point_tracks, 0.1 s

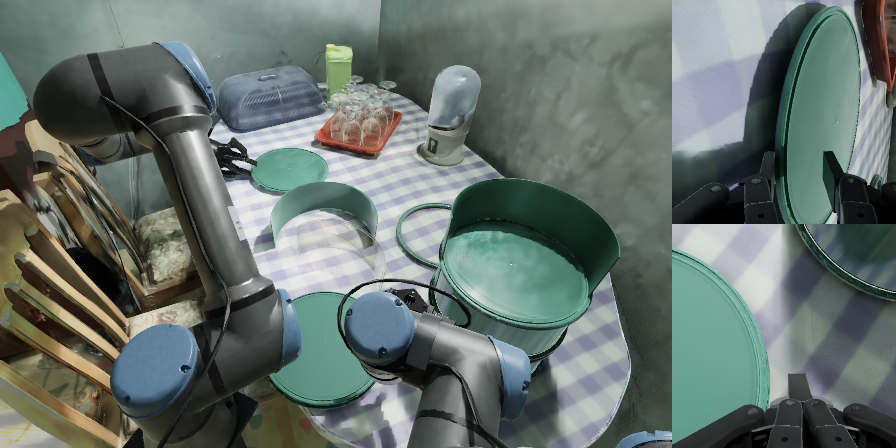R 98 259 671, 18 48 86, 86 34 -37, 0. L -262 -173 1168, 82 28 50, 54 -70 -48, 35. Camera 703, 0 -73 -68
0: (387.2, 358.2, 0.568)
1: (386.2, 367.8, 0.675)
2: (396.5, 373.3, 0.667)
10: (212.6, 153.1, 1.108)
11: (254.7, 160.8, 1.155)
12: (247.0, 174.5, 1.181)

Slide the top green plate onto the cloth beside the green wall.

0: (387.1, 358.2, 0.568)
1: (386.2, 367.8, 0.675)
2: (396.6, 373.3, 0.667)
10: (206.0, 150.6, 1.097)
11: (248.7, 158.6, 1.145)
12: (241.0, 172.4, 1.171)
